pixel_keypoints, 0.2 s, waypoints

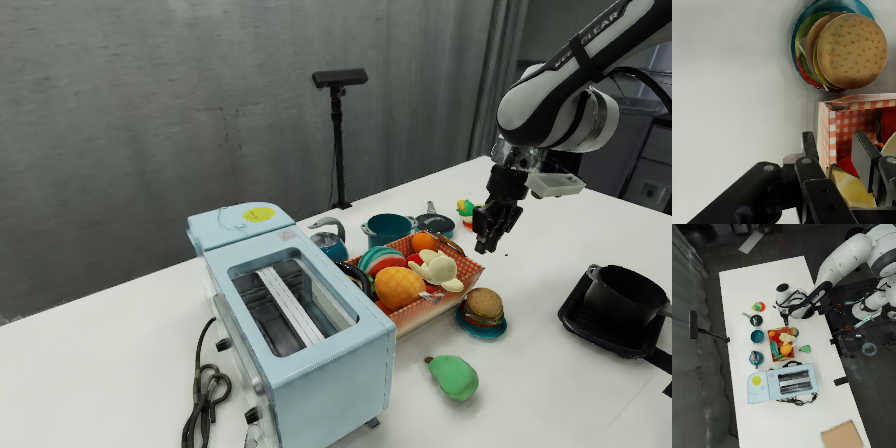R 308 47 759, -17 91 37, -83 8 -55, 30. Camera 571, -2 -86 -51

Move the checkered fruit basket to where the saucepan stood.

R657476527645552525632556529
